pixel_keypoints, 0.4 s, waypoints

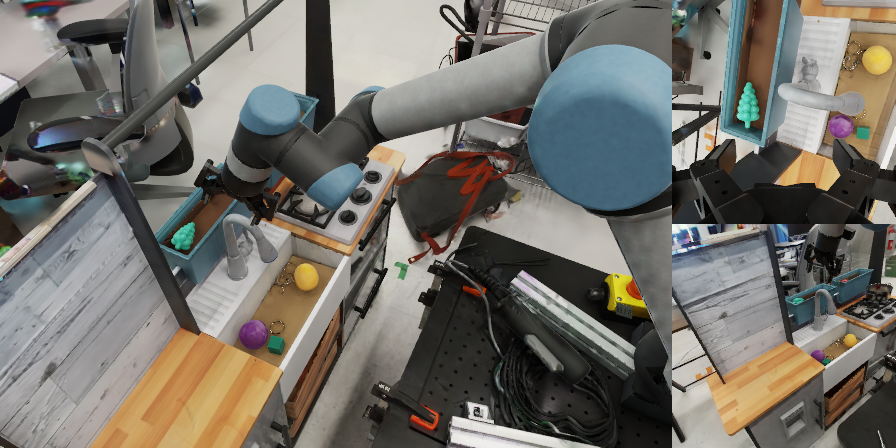R -191 -26 920, -36 46 81, 89 43 15, 84. Camera 975, 0 -64 -77

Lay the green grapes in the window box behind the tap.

R410422496369455496423494497
